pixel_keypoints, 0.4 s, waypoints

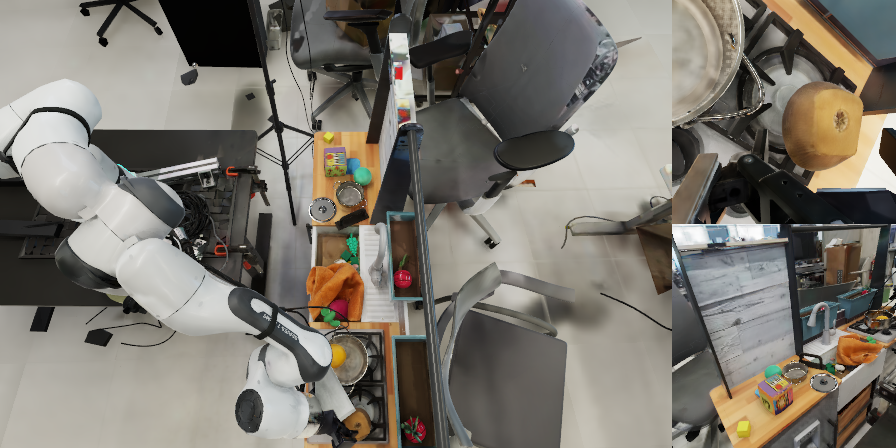R 27 486 867, 54 44 72, 49 53 -69, 83. Camera 1096, 0 -40 -92

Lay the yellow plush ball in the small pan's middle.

R484771481492757483520789505
